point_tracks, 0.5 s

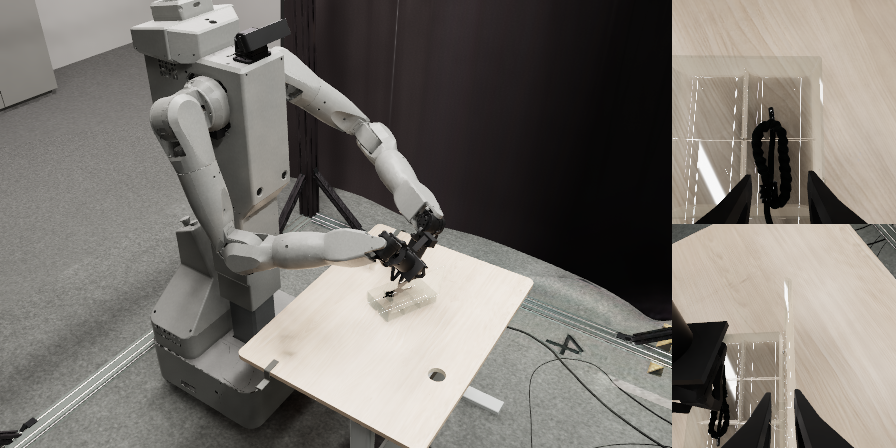R 242 142 1825, 53 39 75, 49 58 -65, 14. L 190 177 1962, -46 85 25, -50 -48 72, 34. Camera 1323, 0 -83 -56
0: (400.9, 258.7, 1.735)
1: (416.5, 269.6, 1.836)
2: (423.4, 277.0, 1.814)
10: (416.2, 248.5, 1.931)
11: (392.3, 276.4, 1.981)
12: (402.2, 285.9, 1.942)

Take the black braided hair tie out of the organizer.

0: (401.1, 258.6, 1.735)
1: (418.1, 271.0, 1.831)
2: (422.2, 275.3, 1.818)
10: (415.0, 250.0, 1.935)
11: (391.4, 278.4, 1.982)
12: (402.1, 287.9, 1.944)
